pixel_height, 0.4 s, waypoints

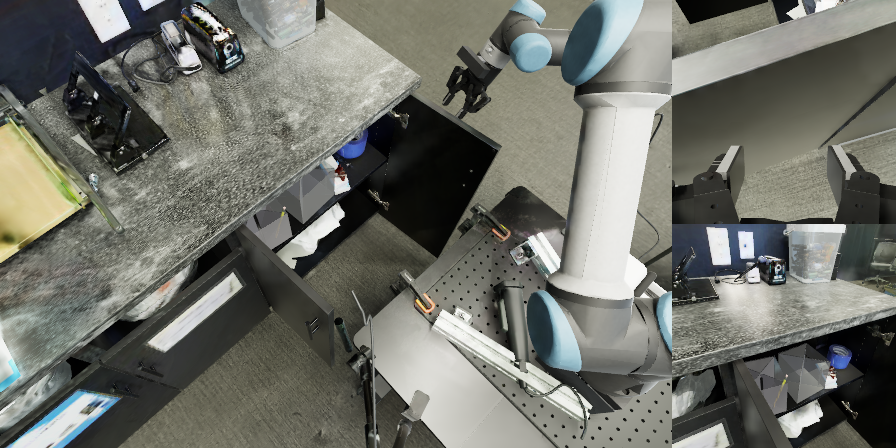R 328 922 821, -42 88 -22, -47 0 88, 49. Camera 1231, 0 89 45, 100 0 0

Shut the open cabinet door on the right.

R448115309501500500451
